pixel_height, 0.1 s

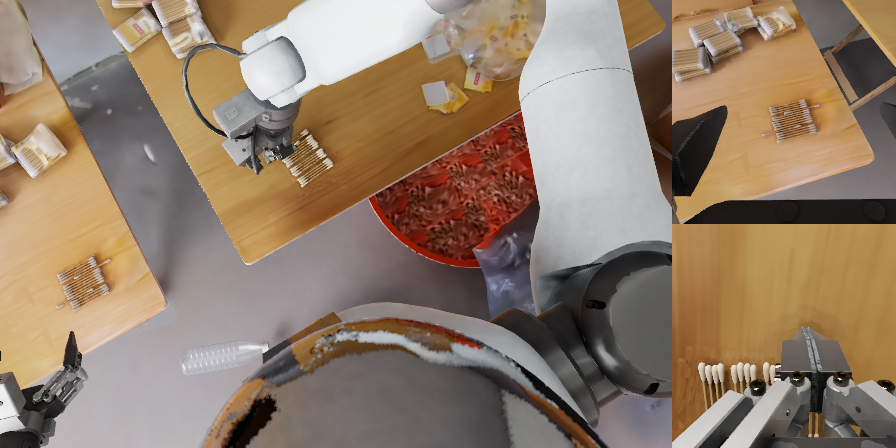R -118 996 328, -14 98 -11, -59 0 81, 2. L -401 804 11, -21 55 81, 97 0 25, 98. Camera 1006, 0 98 21, 100 0 0

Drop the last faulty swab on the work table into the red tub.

R270160013500500500498
